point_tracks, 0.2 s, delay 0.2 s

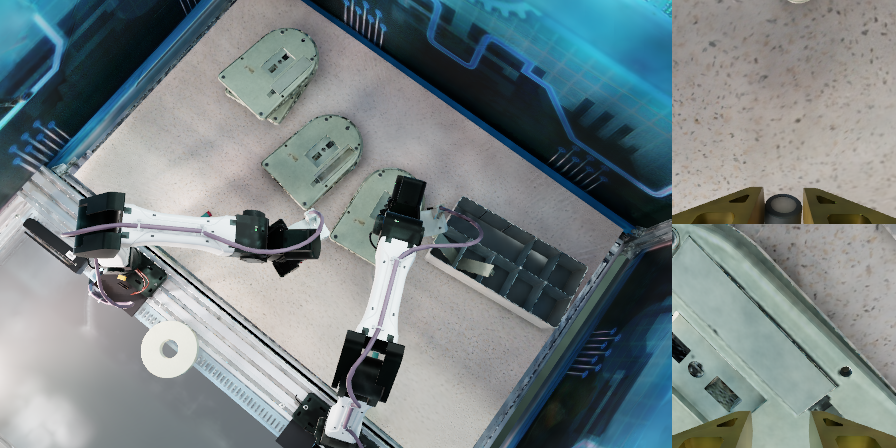R 134 9 1218, 11 -1 99, 25 97 -2, 19. L -91 57 1211, 24 10 97, 52 82 -21, 13. Camera 1281, 0 -22 -98
0: (397.7, 229.3, 1.098)
1: (395.7, 219.5, 1.218)
2: (400.1, 236.8, 1.217)
10: (274.9, 247.0, 1.095)
11: (297.7, 257.0, 1.208)
12: (289.9, 244.1, 1.215)

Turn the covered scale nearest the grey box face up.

0: (384.3, 243.8, 1.081)
1: (388.7, 221.7, 1.195)
2: (389.3, 245.5, 1.202)
10: (282.5, 223.2, 1.096)
11: (305.1, 230.7, 1.209)
12: (300.2, 223.2, 1.214)
